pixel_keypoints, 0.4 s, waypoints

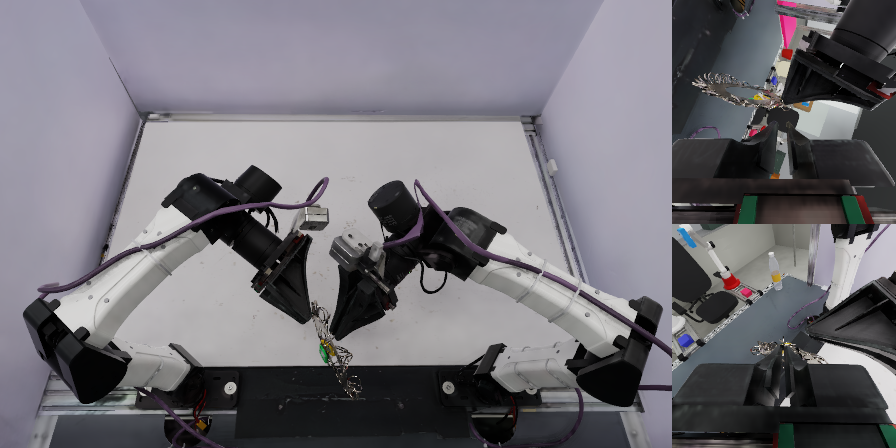R 3 152 634, -72 67 -17, -65 -56 51, 2. L -46 128 642, 78 63 5, 37 -39 -84, 13. Camera 946, 0 -52 -86

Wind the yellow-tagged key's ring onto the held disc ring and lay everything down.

R568571501512657508504644501 L392530520464583538459593530
